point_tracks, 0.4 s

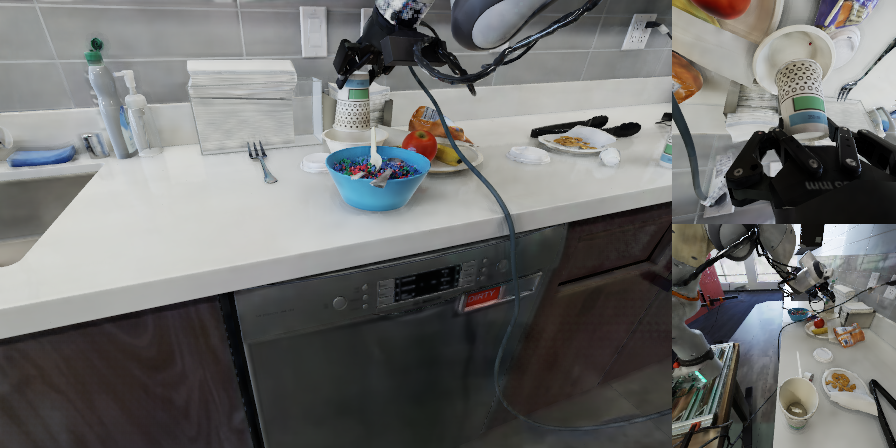R 37 -301 694, -39 36 85, -85 21 -48, 66. Camera 248, 0 -87 -50
0: (381.8, 36.1, 0.592)
1: (369.2, 83.7, 0.714)
2: (336.3, 83.9, 0.673)

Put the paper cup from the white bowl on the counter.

0: (387.5, 28.0, 0.581)
1: (375.3, 78.4, 0.703)
2: (342.1, 79.4, 0.663)
